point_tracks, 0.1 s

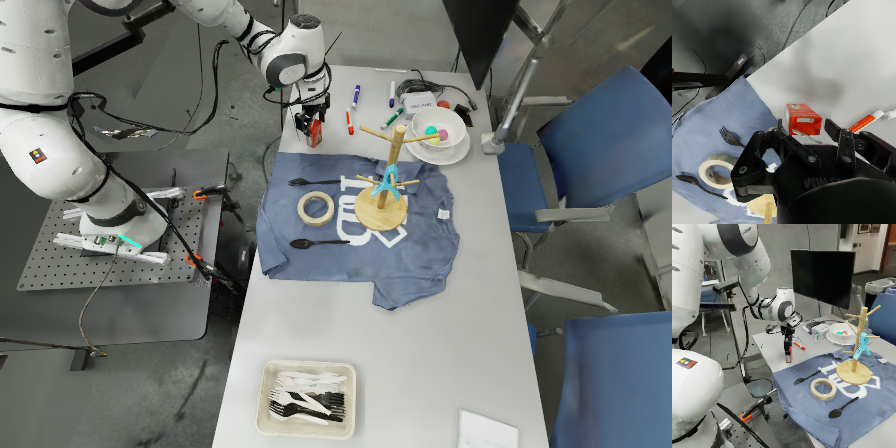R -72 -323 1040, 0 45 89, 62 -70 35, 76. Camera 856, 0 -45 -89
0: (311.9, 98.3, 0.933)
1: (305.1, 136.0, 1.024)
2: (323.5, 118.9, 1.057)

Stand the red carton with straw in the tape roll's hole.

0: (311.1, 97.4, 0.931)
1: (304.3, 135.3, 1.021)
2: (322.9, 118.2, 1.055)
